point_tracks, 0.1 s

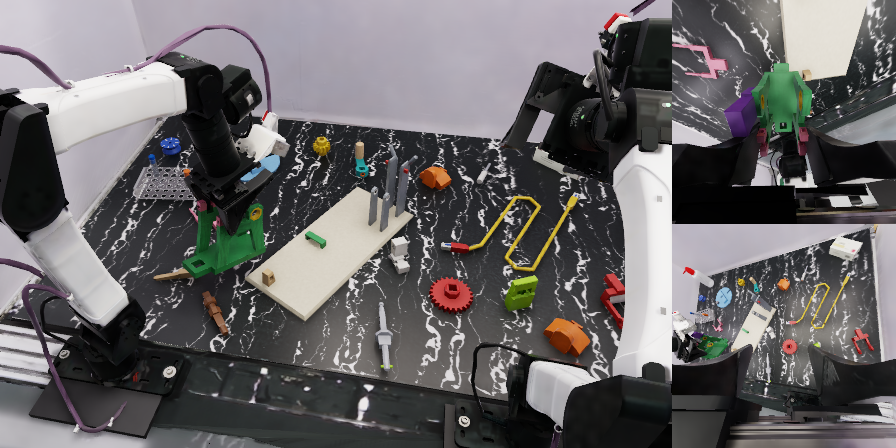R 271 -99 664, -3 -21 98, 94 32 10, 89. L -185 -14 834, 16 64 75, 69 47 -55, 62. Camera 716, 0 -72 -69
0: (590.5, 156.0, 0.547)
1: (504.8, 134.3, 0.658)
2: (579.7, 162.5, 0.669)
10: (197.3, 161.8, 0.745)
11: (238.4, 227.0, 0.812)
12: (209.9, 204.3, 0.857)

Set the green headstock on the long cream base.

0: (590.5, 155.9, 0.546)
1: (504.8, 134.3, 0.658)
2: (579.7, 162.4, 0.669)
10: (229.1, 161.9, 0.745)
11: (257.7, 219.3, 0.829)
12: (240.6, 208.5, 0.848)
